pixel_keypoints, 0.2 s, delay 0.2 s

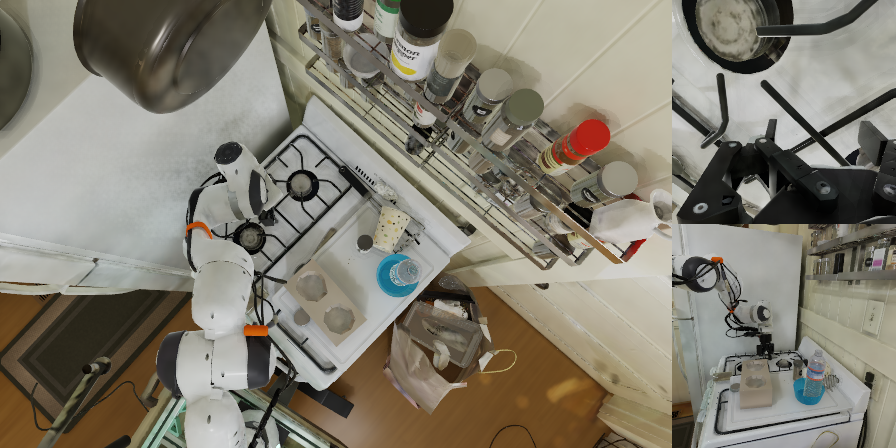R -179 -43 1411, 21 36 91, 1 -93 36, 74. Camera 1422, 0 -16 -99

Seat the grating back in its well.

R422449481436494483438455481
